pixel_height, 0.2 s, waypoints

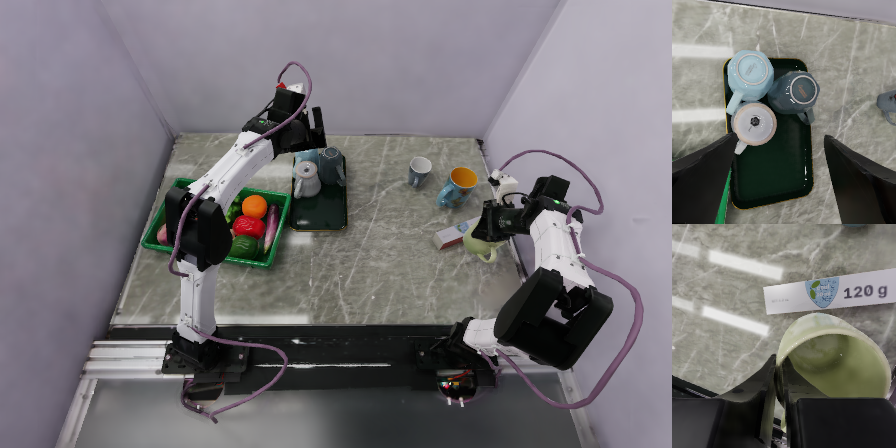R 382 714 411, -32 78 54, 94 20 28, 8. L -68 648 654, 21 63 75, 96 -26 -5, 88. Camera 863, 2 86 51, 100 -2 0

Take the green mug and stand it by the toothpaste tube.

R482241135498499491492 L305155174487501518500
